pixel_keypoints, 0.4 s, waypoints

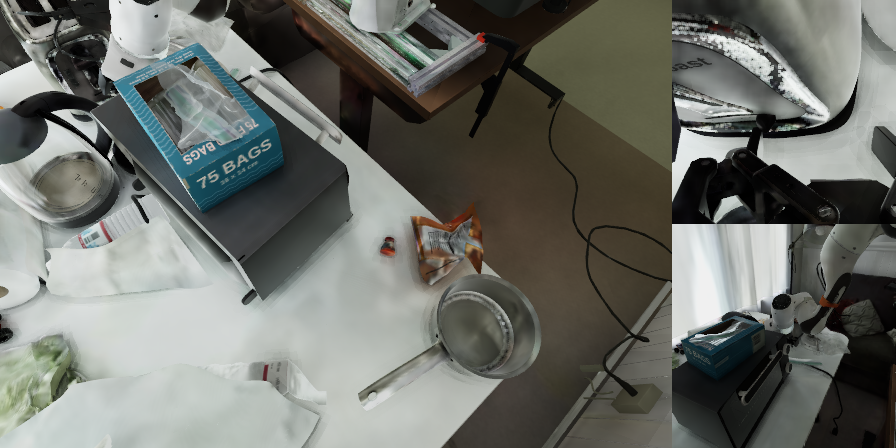R -436 -292 808, -48 17 86, 76 -41 51, 87. Camera 623, 1 -45 -89

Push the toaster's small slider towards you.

R304249454277305459328288462
